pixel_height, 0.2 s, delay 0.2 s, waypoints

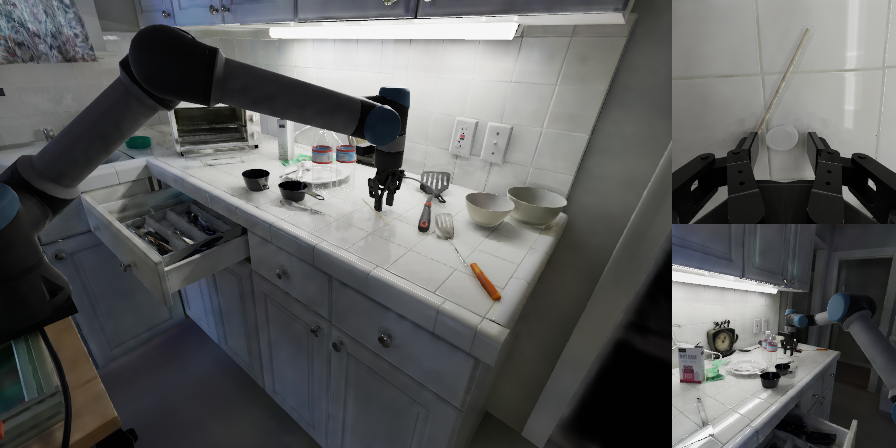R 145 379 845, 0 100 0, 70 0 71, 44. Camera 620, 1 47 88, 100 -2 0

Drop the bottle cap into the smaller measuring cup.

R384204236500501500460
